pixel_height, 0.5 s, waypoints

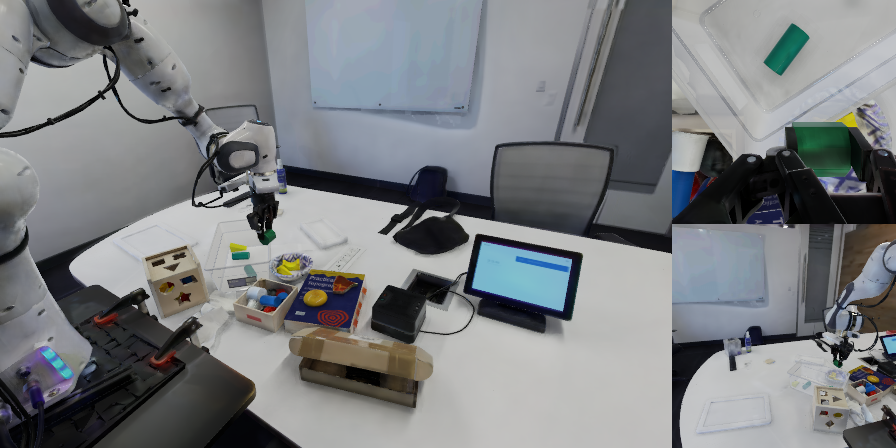R -245 487 915, -9 100 3, 40 1 92, 40. Camera 660, -2 45 89, 100 4 0

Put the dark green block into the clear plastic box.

R235256093499452498460
